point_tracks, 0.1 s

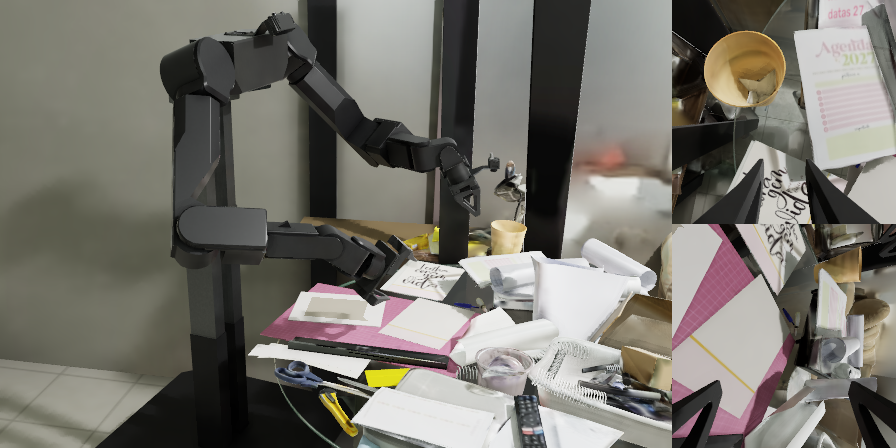R 137 117 1647, 63 31 71, 56 -82 -14, 99. L 351 -36 1901, 46 84 29, -2 34 -94, 32. Base. Camera 813, 0 -94 -34
0: (365.4, 262.4, 1.562)
1: (383.3, 299.5, 1.655)
2: (414.3, 255.2, 1.638)
10: (455.2, 168.7, 1.867)
11: (476.6, 212.8, 1.877)
12: (473.5, 206.3, 1.926)
base: (0.000, 0.000, 0.000)

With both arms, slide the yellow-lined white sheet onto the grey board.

0: (368.0, 262.1, 1.559)
1: (384.6, 300.0, 1.652)
2: (414.9, 254.8, 1.640)
10: (449.8, 172.5, 1.860)
11: (470.0, 217.6, 1.870)
12: (467.9, 210.8, 1.918)
base: (0.000, 0.000, -0.001)
